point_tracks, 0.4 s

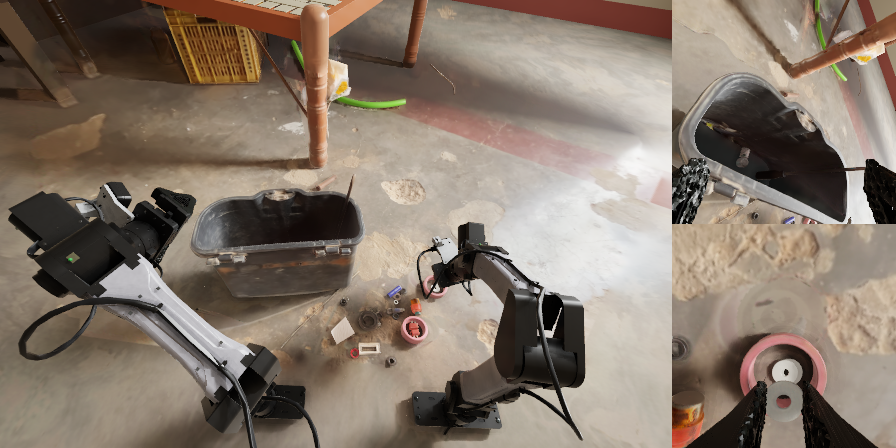R 308 157 874, -10 33 94, 96 -23 18, 24. L -294 -11 547, 12 -37 92, 64 -68 -36, 94. Camera 850, 1 -62 -78
0: (459.9, 269.3, 0.762)
1: (433.4, 278.8, 0.870)
2: (446.5, 275.1, 0.878)
10: (128.0, 246.5, 0.436)
11: (191.9, 195.9, 0.526)
12: (164.4, 238.2, 0.567)

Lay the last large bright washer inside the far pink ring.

0: (455.6, 274.3, 0.784)
1: (431.2, 283.1, 0.893)
2: (442.1, 279.9, 0.899)
10: (128.0, 246.6, 0.436)
11: (192.0, 195.9, 0.526)
12: (164.4, 238.2, 0.567)
